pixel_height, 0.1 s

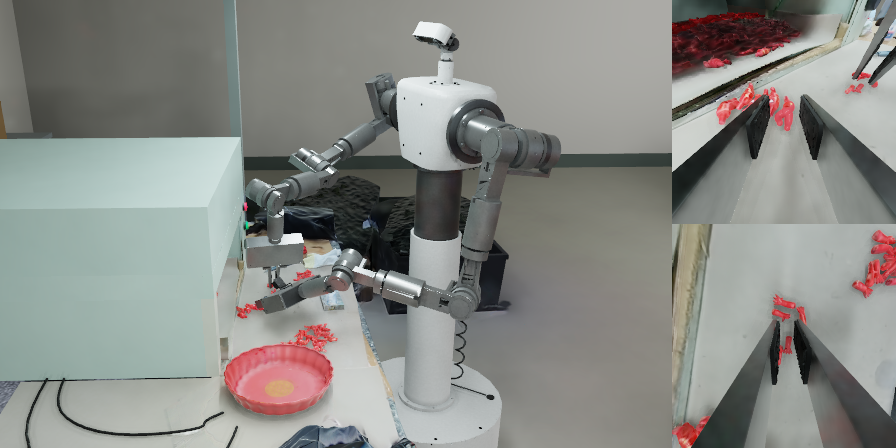R -193 851 1805, -9 94 33, 97 0 25, 12. L -207 849 1672, -69 47 55, 63 1 78, 27. Camera 878, 0 34 94, 100 0 0

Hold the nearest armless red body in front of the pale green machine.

R274283025500500499498 L264302027500500500498
